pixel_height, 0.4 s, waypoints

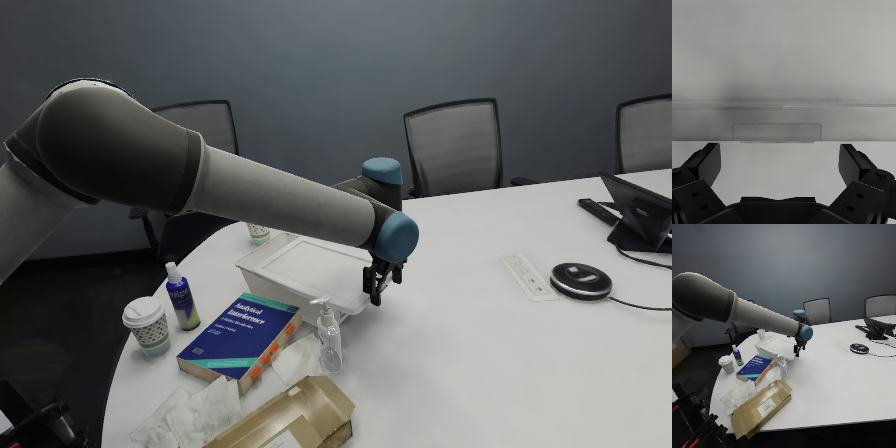R 64 551 718, 0 100 1, 61 -1 79, 85. Camera 670, -4 46 89, 100 9 0

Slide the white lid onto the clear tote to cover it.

R379288118500500500500
